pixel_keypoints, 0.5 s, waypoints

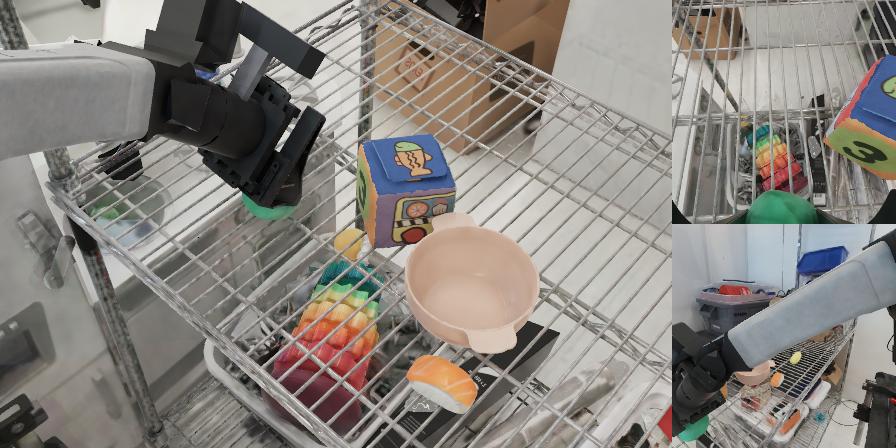R -65 -41 798, 51 12 86, 68 55 -48, 54. Camera 605, 0 -66 -75

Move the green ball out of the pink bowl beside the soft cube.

R357403505412409503455461507
